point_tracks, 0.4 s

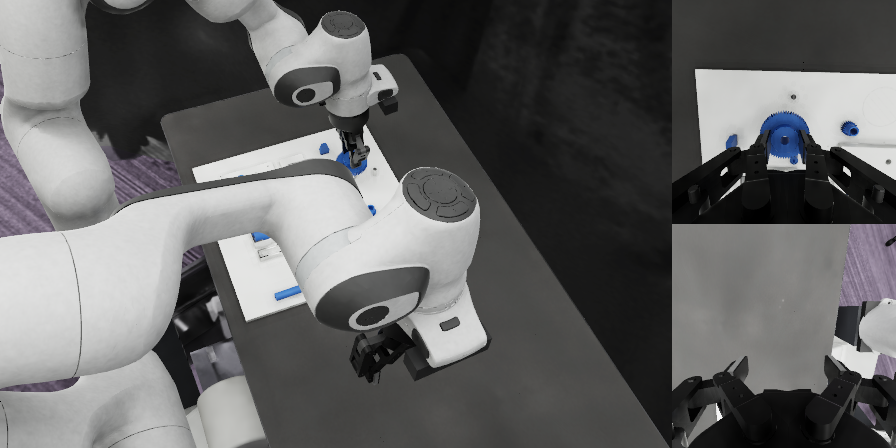R 87 174 907, -2 62 79, -91 32 -27, 85. L 31 -139 1418, 6 54 84, 39 76 -52, 31. Camera 1140, 0 -59 -80
0: (415.3, 312.7, 0.812)
1: (441.3, 346.7, 0.921)
2: (368.0, 378.0, 0.892)
10: (348.8, 112.3, 1.318)
11: (356.8, 162.6, 1.405)
12: (346.6, 144.4, 1.431)

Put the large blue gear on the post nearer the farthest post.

10: (348.2, 117.7, 1.333)
11: (355.2, 162.0, 1.426)
12: (351.4, 154.8, 1.437)
